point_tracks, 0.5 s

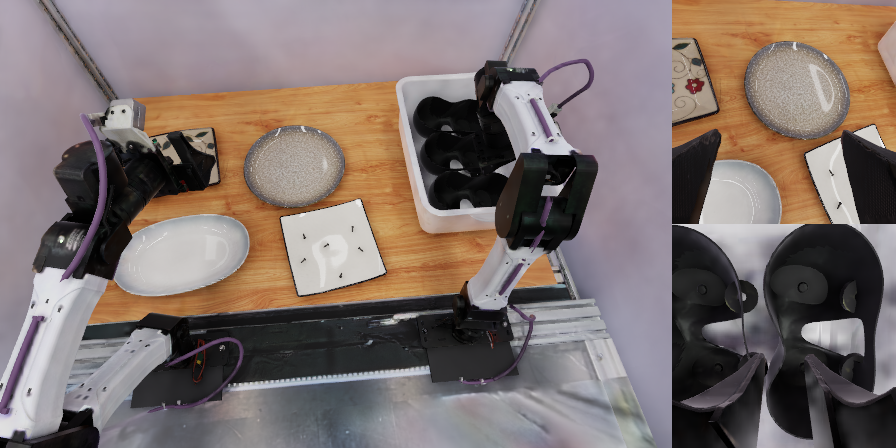R 346 -136 864, 46 37 81, 5 90 -44, 32. L -266 -116 677, 23 -69 69, 95 2 -30, 87. Camera 847, -1 -47 -88
0: (478.8, 135.1, 0.768)
1: (484.4, 155.1, 0.876)
2: (489.7, 174.1, 0.853)
10: (149.3, 202.8, 0.594)
11: (212.9, 157.9, 0.660)
12: (162.9, 160.2, 0.693)

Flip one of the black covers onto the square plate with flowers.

0: (474.7, 142.4, 0.793)
1: (476.3, 161.6, 0.905)
2: (481.8, 179.7, 0.882)
10: (149.3, 202.8, 0.594)
11: (212.9, 157.9, 0.660)
12: (162.9, 160.1, 0.693)
